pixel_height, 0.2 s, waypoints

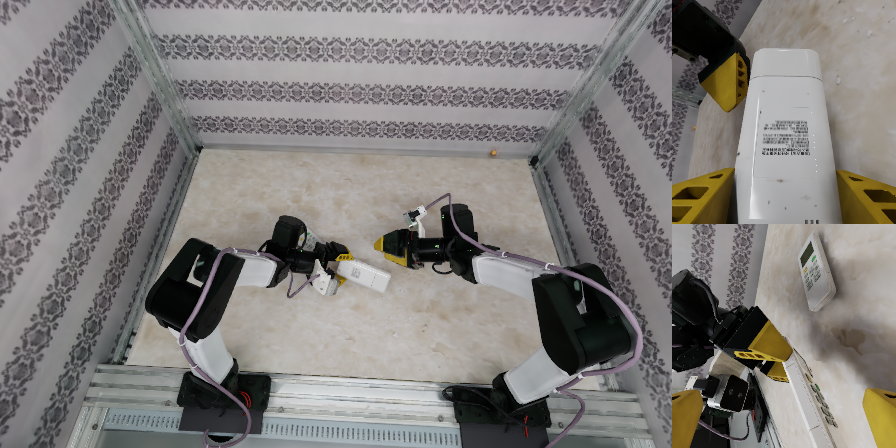R 112 745 392, -92 35 16, 38 90 21, 90. L 20 799 375, 92 39 4, -29 75 -60, 53. Camera 872, -1 85 53, 100 1 0

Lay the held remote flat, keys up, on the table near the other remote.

R388242164487497527501 L354260128524513480485
